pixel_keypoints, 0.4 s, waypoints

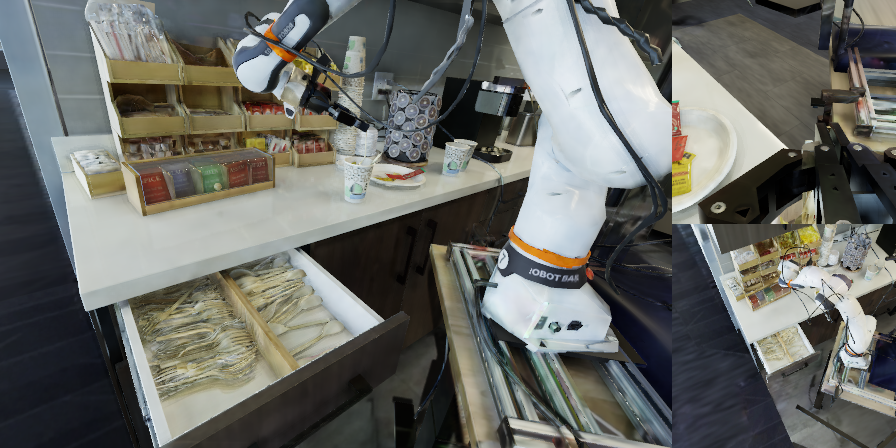R 72 -253 839, 88 43 19, -3 44 -90, 6. Camera 361, 9 -89 -46

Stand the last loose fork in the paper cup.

R486334516525367511526369520
